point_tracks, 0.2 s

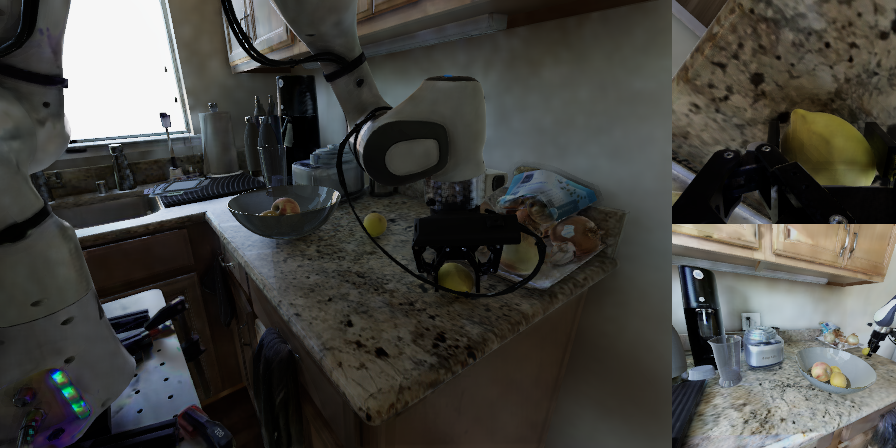R 214 111 580, 18 88 44, -95 4 31, 63. Camera 342, -4 -93 -36
0: (454.8, 227.7, 0.527)
1: (481.9, 286.9, 0.567)
2: (432.0, 286.0, 0.593)

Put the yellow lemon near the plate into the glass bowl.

0: (454.2, 227.7, 0.529)
1: (468.4, 286.2, 0.576)
2: (442.9, 285.7, 0.590)
